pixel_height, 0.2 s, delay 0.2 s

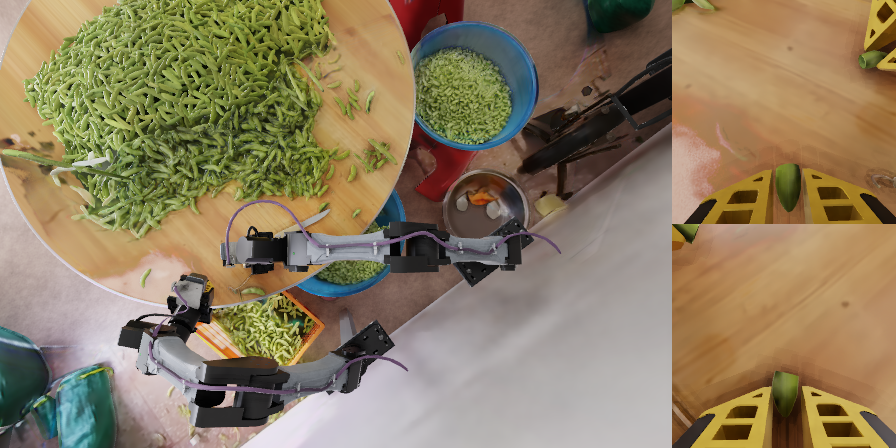R -240 945 17, -68 73 -5, -8 -1 100, 12. L -340 926 -59, 12 72 69, 97 6 -24, 13. Camera 958, 0 99 10, 100 0 0

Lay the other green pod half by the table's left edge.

R240258018498500506488 L206284024504498491487
